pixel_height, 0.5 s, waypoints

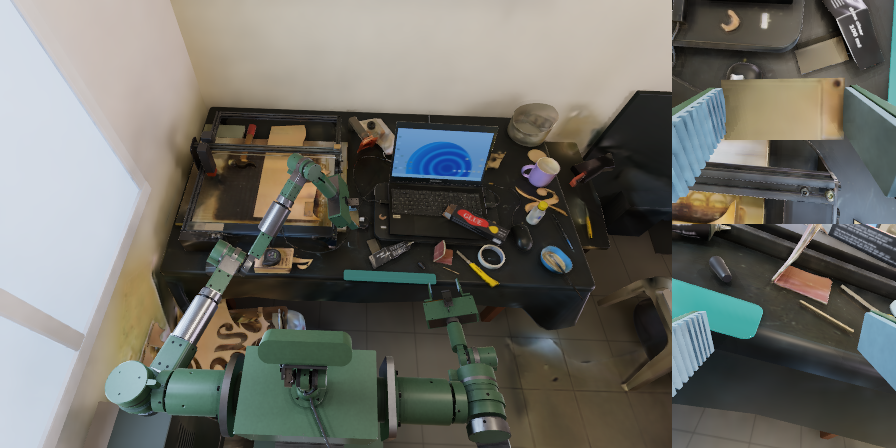R 381 1190 521, 5 36 93, 96 -29 6, 86. L 75 1077 718, 45 89 6, 5 4 -100, 65. Camera 1214, 1 84 54, 100 -2 0

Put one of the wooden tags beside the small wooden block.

R443286024500500500500 L346210160501508504489
